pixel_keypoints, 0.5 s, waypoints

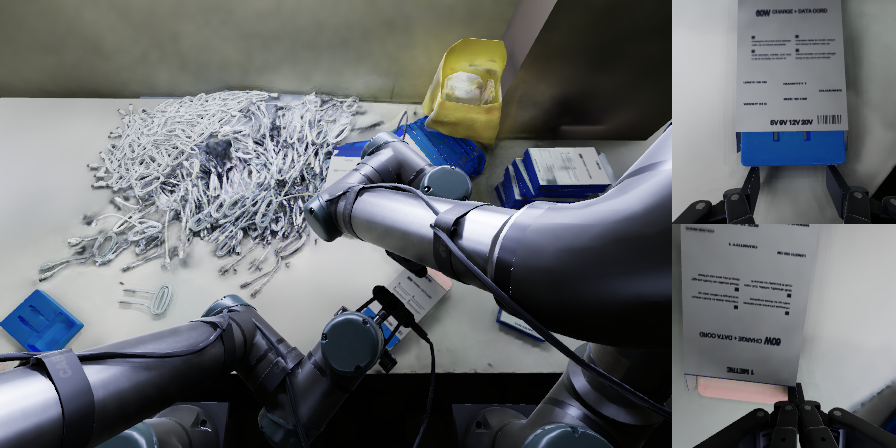R 187 76 789, 5 42 91, -77 -56 30, 1. L 70 237 713, 19 29 94, 69 65 -33, 64. Camera 757, 0 -46 -89

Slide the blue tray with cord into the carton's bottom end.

R590519500583552501577546499 L534660509556682507525634509
